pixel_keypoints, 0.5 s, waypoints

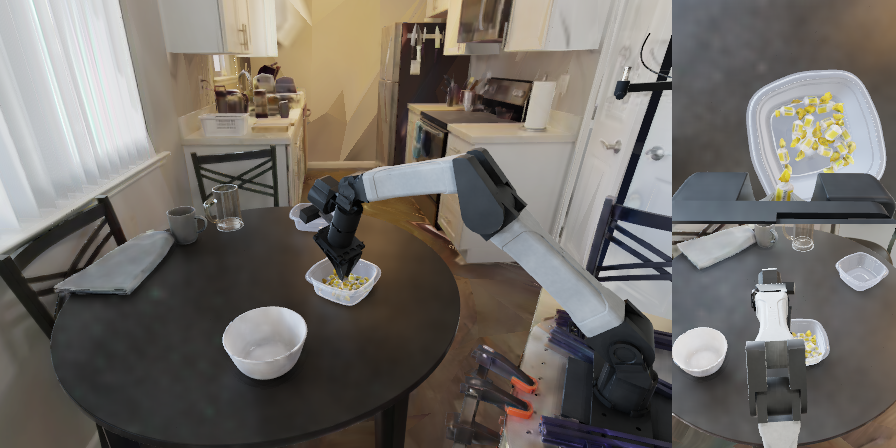R 20 123 869, -19 68 71, 74 -37 56, 15. Camera 560, 0 -91 -41

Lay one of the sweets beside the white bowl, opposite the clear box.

R508518412487567431496559427
